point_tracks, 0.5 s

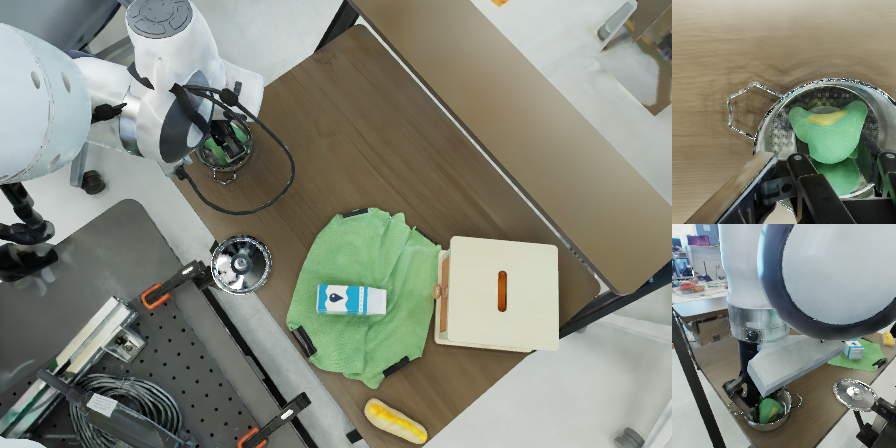R -188 -138 879, 0 25 97, -58 -79 20, 38. Camera 832, 0 -25 -97
0: (208.9, 110.2, 0.763)
1: (234.8, 155.9, 0.873)
2: (216.4, 129.9, 0.885)

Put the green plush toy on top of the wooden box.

0: (226.7, 105.6, 0.684)
1: (246.3, 146.8, 0.798)
2: (238.5, 137.5, 0.802)
